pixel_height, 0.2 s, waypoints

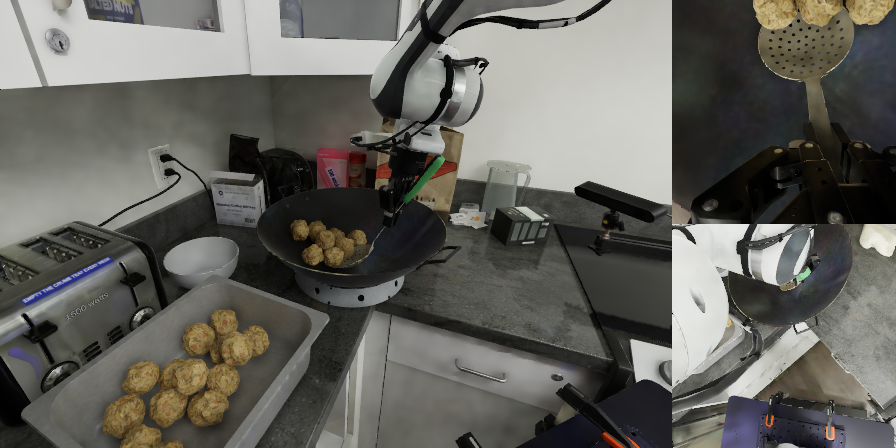R 125 323 651, -18 98 -6, 64 16 76, 17. Camera 492, 0 46 89, 100 -1 0

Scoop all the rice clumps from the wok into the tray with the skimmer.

R389218173502500501483
